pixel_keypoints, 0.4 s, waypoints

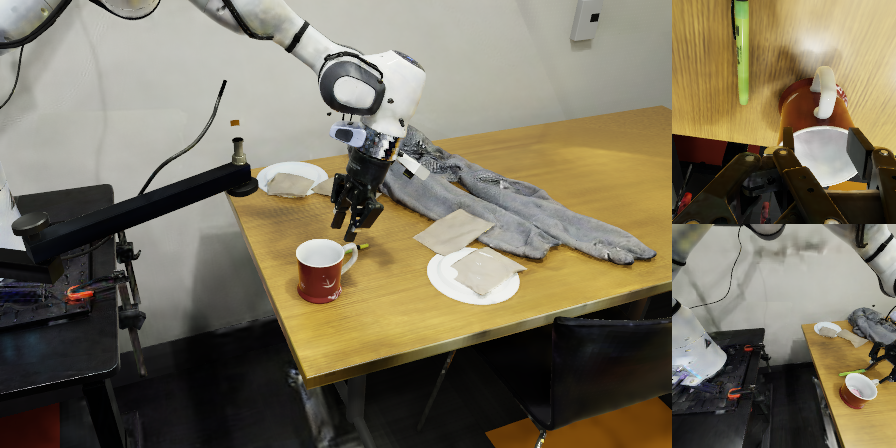R 15 12 1174, -32 86 39, 50 50 -70, 46. Camera 779, 1 -83 -55

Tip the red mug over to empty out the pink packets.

R530459522500528518517552518
